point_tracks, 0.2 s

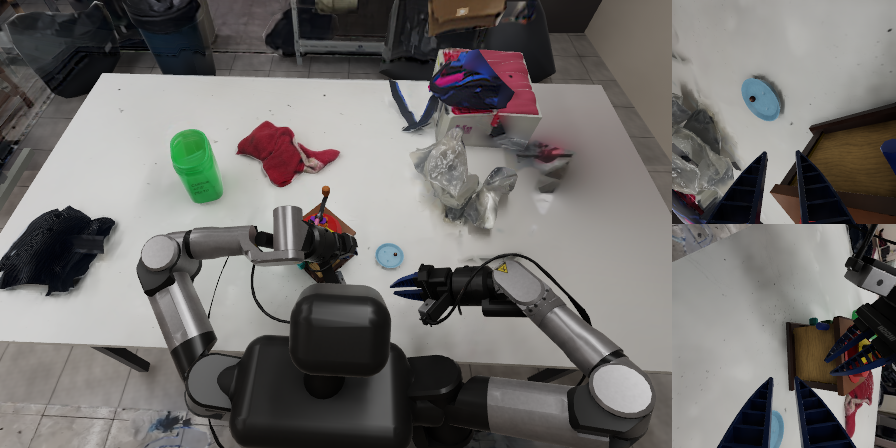R 157 165 963, -78 15 61, -44 -82 -36, 18. L 40 83 1046, 52 21 83, -83 37 42, 24. Camera 1051, 0 -55 -83
0: (441.8, 285.9, 0.890)
1: (400.0, 293.9, 0.970)
2: (394.4, 282.7, 0.956)
10: (327.3, 247.0, 0.946)
11: (343.7, 256.3, 1.055)
12: (357.1, 251.0, 1.037)

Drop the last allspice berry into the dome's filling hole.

10: (332.4, 247.3, 0.952)
11: (347.3, 256.0, 1.062)
12: (361.5, 252.1, 1.042)
